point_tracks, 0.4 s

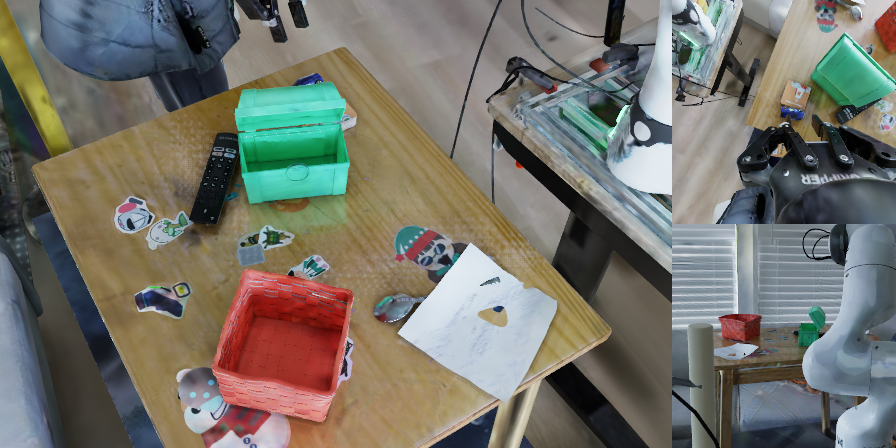R -63 -270 1058, 27 80 54, -62 58 -54, 41. Camera 783, 1 -62 -78
0: (261.3, -60.4, 0.993)
1: (304.0, 17.2, 1.074)
2: (275.3, 36.7, 1.041)

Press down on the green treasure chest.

0: (267.8, -20.6, 1.052)
1: (322.3, 45.8, 1.136)
2: (263.0, 76.6, 1.093)
